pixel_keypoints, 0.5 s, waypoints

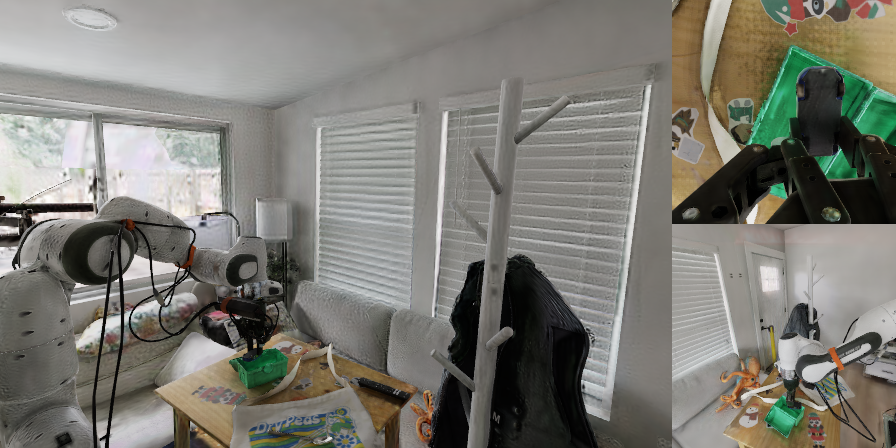R -246 381 1091, 0 99 13, -90 -6 44, 32. Camera 623, 2 -99 -13

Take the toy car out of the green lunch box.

R376638442378699446375696438
